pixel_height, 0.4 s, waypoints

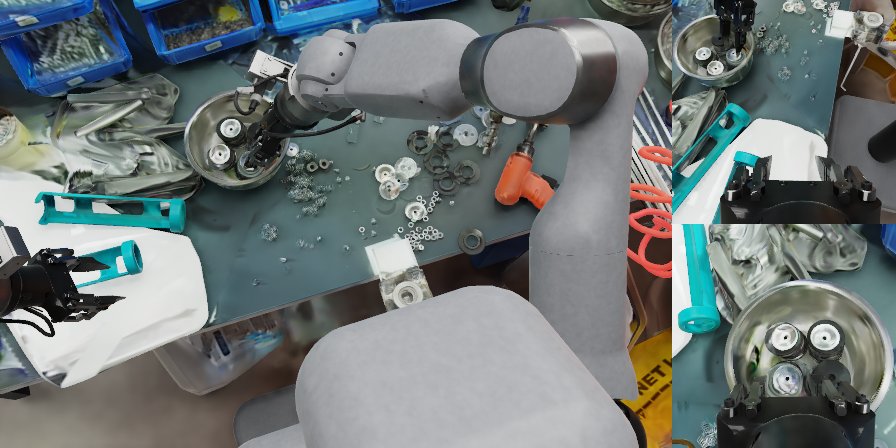R -143 1020 465, -47 88 -1, 24 14 96, 44. L -309 889 213, 40 88 24, 52 -1 -86, 49. Camera 1076, 0 95 32, 100 0 0

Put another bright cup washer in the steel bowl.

R255149087501499500501 L111283187500500501501
